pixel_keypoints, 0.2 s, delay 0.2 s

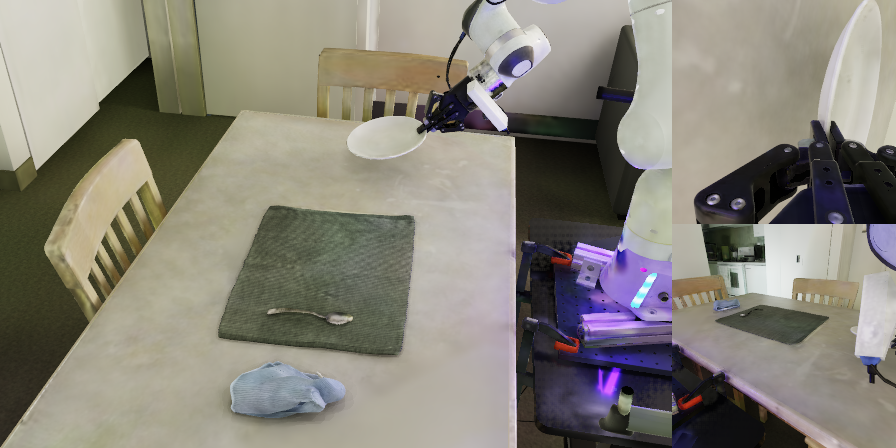R 211 -228 1731, -75 57 34, -66 -59 -47, 7. Camera 892, 1 -82 -57

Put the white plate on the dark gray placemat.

R625314501587364500583356502
